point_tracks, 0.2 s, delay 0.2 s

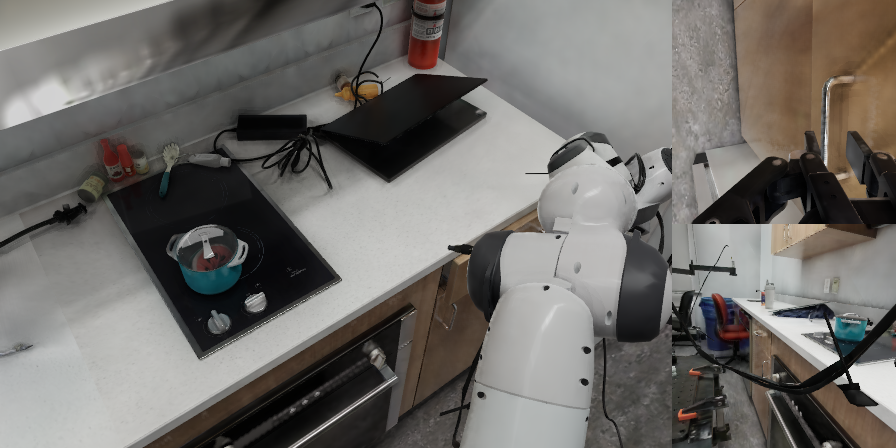R 464 40 1237, -30 40 87, -52 -83 21, 27. Camera 1077, 0 -67 -74
0: (586.6, 219.8, 1.133)
1: (555.6, 251.3, 1.232)
2: (542.8, 233.2, 1.242)

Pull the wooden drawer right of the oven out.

0: (574.9, 224.4, 1.172)
1: (546.6, 253.9, 1.273)
2: (534.1, 236.4, 1.282)
